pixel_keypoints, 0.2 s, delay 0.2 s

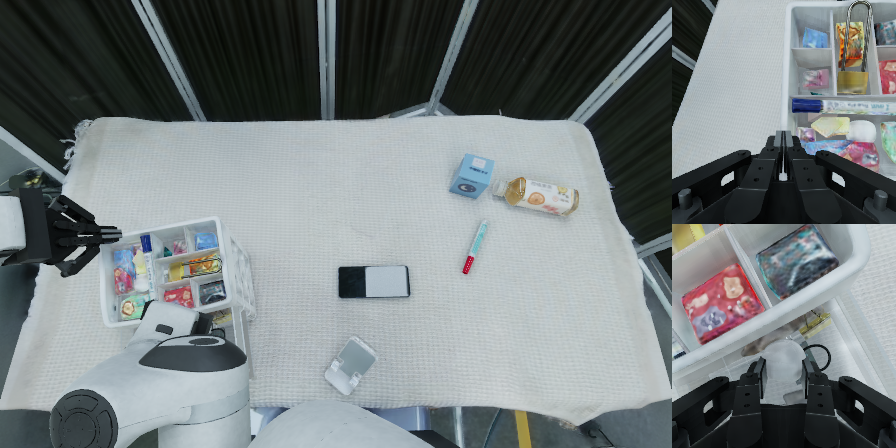R -250 203 659, -7 6 100, 96 28 5, 29. L -383 18 621, 41 0 91, 23 97 -11, 1. Camera 851, 1 -36 -93

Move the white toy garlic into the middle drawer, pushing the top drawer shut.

R323702423347677437358682434 L192523505276528504275514503
